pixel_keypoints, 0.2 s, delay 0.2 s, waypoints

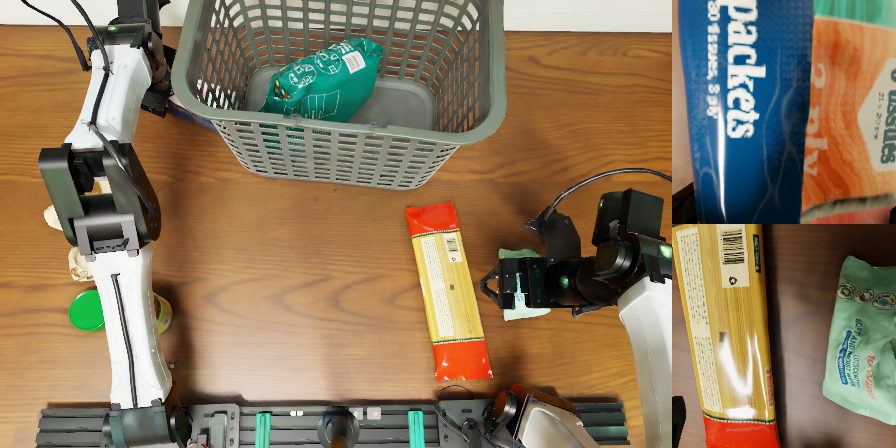R 276 92 695, -25 16 96, 97 2 25, 107. L -325 -257 876, -20 -6 98, 38 -92 2, 71. Camera 788, 3 -33 -94

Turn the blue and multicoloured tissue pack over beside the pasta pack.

R746579482646581486723580486 L307270474325279477316315477
